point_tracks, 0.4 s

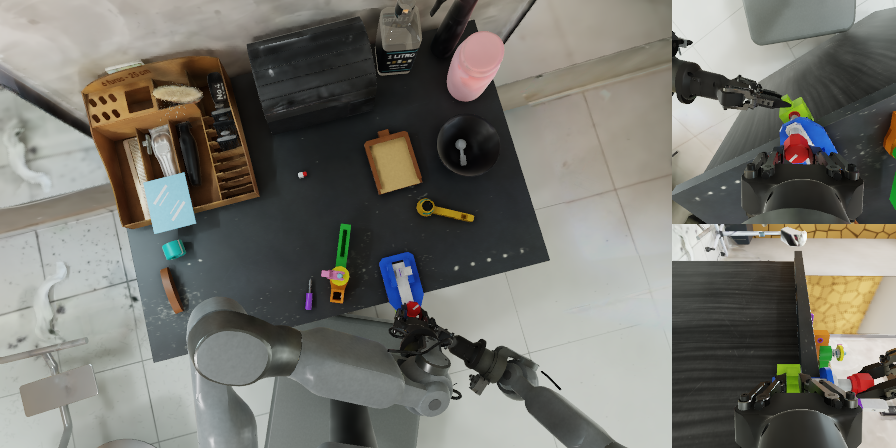R 182 231 1184, -87 -50 6, -2 -9 -100, 18. L 173 190 1084, 9 -26 96, -96 -26 2, 35. Camera 1150, 1 -12 -99
0: (452.0, 342.2, 1.177)
1: (408.3, 316.6, 1.203)
2: (410.4, 318.2, 1.165)
10: (415.9, 333.3, 0.969)
11: (400.5, 304.6, 1.085)
12: (424.1, 311.1, 1.084)

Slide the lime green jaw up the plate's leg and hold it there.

0: (452.4, 340.6, 1.175)
1: (409.2, 315.0, 1.193)
2: (410.6, 316.0, 1.170)
10: (415.3, 332.5, 0.978)
11: (403.1, 305.2, 1.093)
12: (420.3, 309.9, 1.093)
